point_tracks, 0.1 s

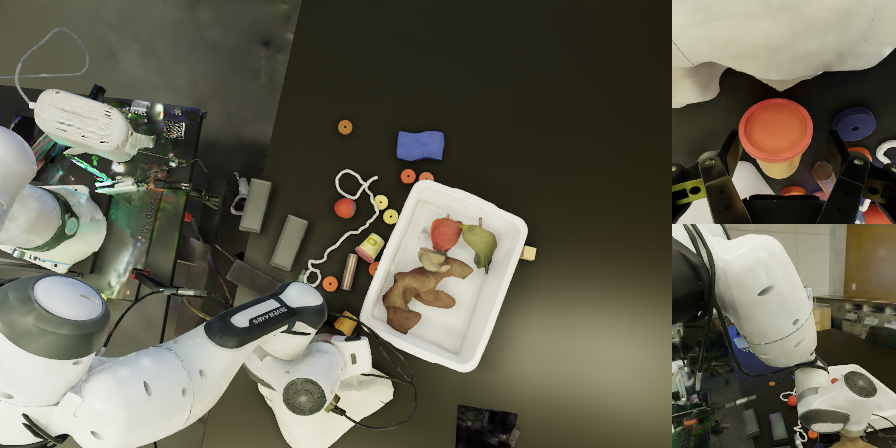R 14 232 1093, 19 -13 97, -79 -61 7, 74. Camera 1139, 0 -16 -99
0: (331.8, 345.3, 0.976)
1: (358.5, 338.3, 1.089)
2: (326.0, 312.6, 1.096)

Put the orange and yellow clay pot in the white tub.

0: (333.4, 344.6, 0.981)
1: (360.6, 338.6, 1.093)
2: (328.5, 312.8, 1.101)
